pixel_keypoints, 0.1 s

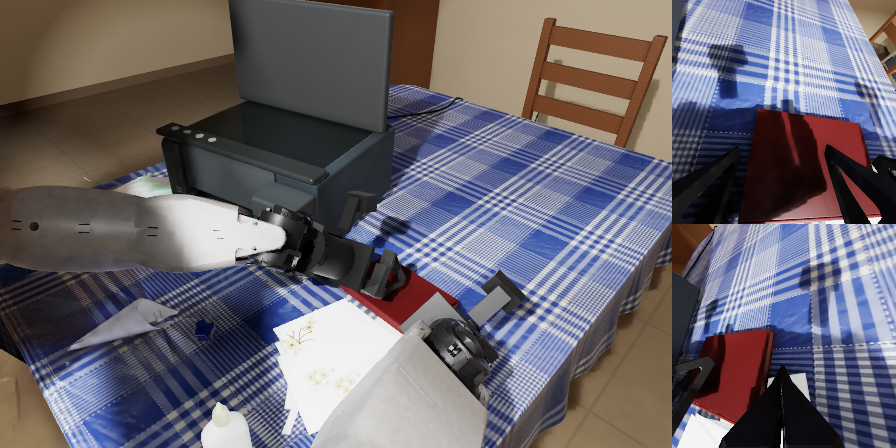R 158 146 652, 26 4 96, 66 72 -21, 0. L 63 75 733, 66 27 70, 68 20 -71, 89. Camera 504, 0 -82 -57

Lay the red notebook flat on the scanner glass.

R602676515601644512611661512 L493553499572594497518564502
